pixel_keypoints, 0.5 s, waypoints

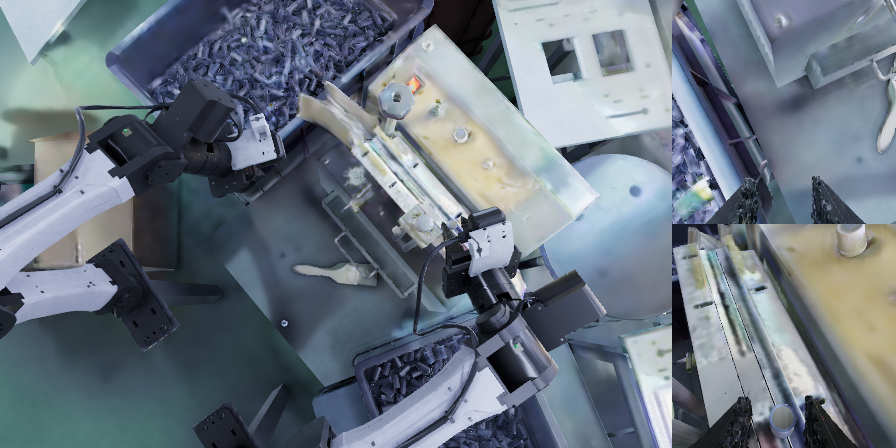R 174 6 653, -24 -73 64, 96 -29 4, 28. L -133 -95 754, 47 2 88, 26 95 -16, 28. Camera 953, 0 -16 -99

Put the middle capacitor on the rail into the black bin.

R654602527603511525630499526 L370400500425438499418394501
